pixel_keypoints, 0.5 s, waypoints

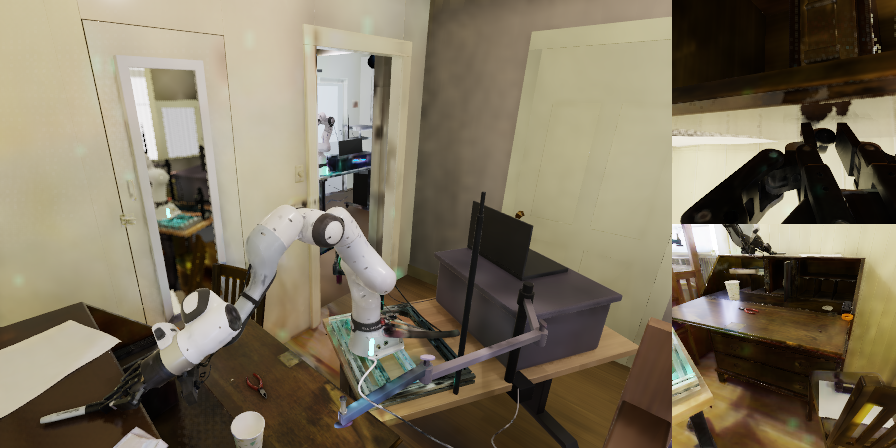R -526 414 827, -83 56 -7, 31 34 -89, 22. Camera 940, 0 -94 -34

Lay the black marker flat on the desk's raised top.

R320727505277768493274778517
